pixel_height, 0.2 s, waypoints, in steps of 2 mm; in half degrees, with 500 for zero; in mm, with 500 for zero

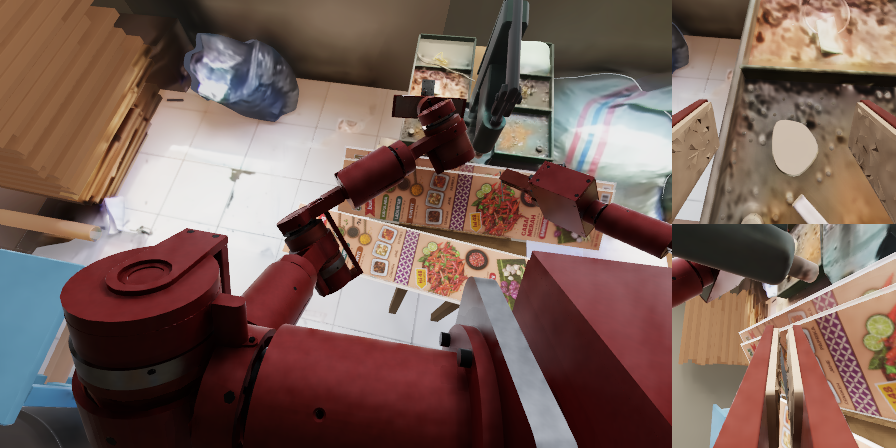R 274 580 325, -56 44 70, 54 84 -10, 2. L 152 662 576, 10 72 69, 99 0 -14, 58. Camera 1387, -8 92 39, 100 8 0

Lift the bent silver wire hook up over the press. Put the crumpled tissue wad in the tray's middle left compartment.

R512175403499500500498 L423107360499499500483
